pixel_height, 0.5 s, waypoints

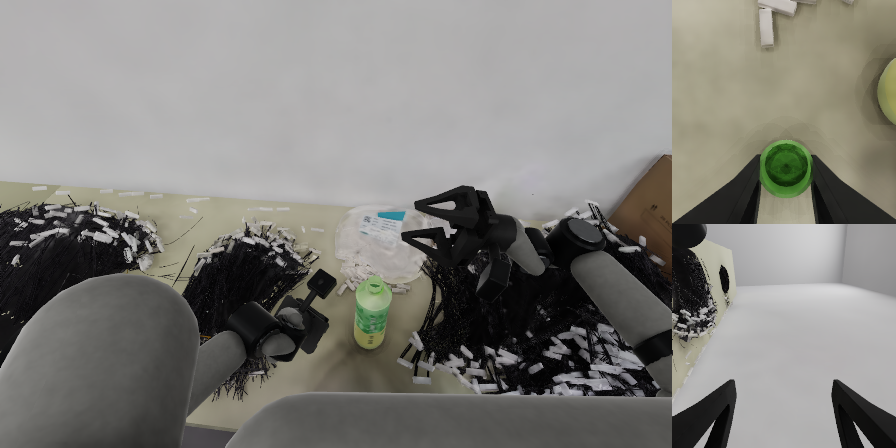R 115 344 330, -99 -14 4, 14 -99 1, 61. L -41 652 336, 34 82 47, 79 3 -62, 30. Base. Camera 688, 0 72 69, 100 0 0

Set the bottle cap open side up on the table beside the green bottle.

R416223344500500500501 L318325026499499500470 B500500500
